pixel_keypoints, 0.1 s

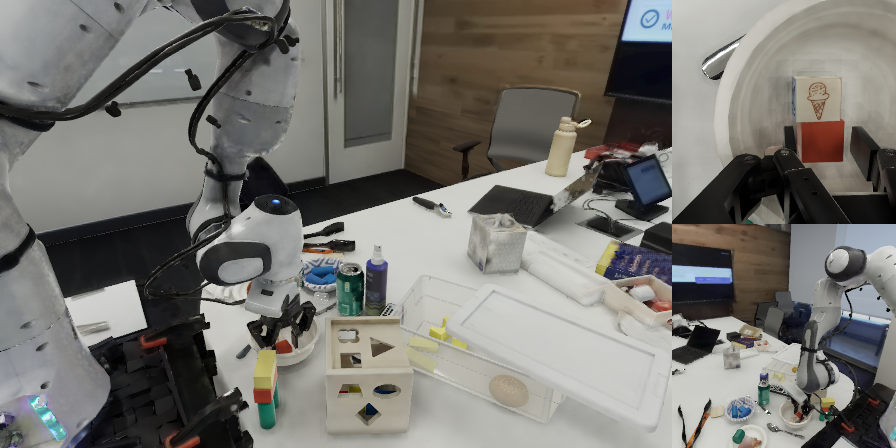R -109 254 849, -4 83 55, 87 -24 43, 45. Camera 636, -1 -90 -44

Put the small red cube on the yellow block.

R445619503432690501463672504
